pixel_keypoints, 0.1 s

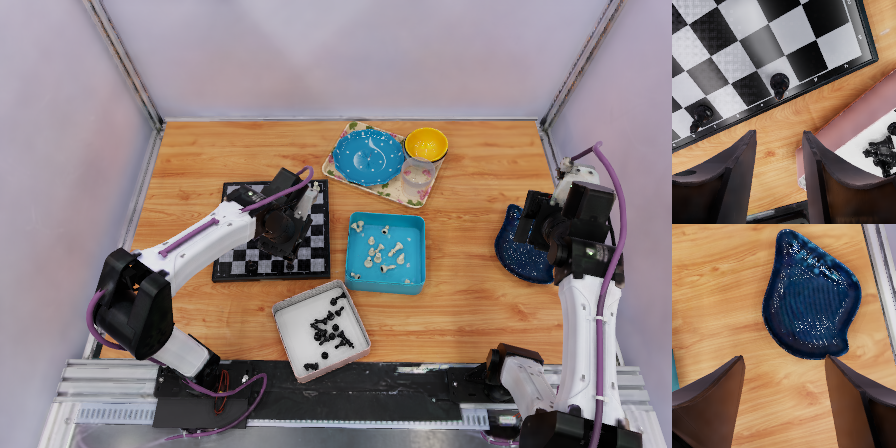R 398 11 842, 21 -30 93, 97 21 -15, 60. L -112 65 952, 15 23 96, 90 37 -23, 33. Camera 958, -2 -51 -86

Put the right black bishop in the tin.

R718542500 L438535553464559545443543547
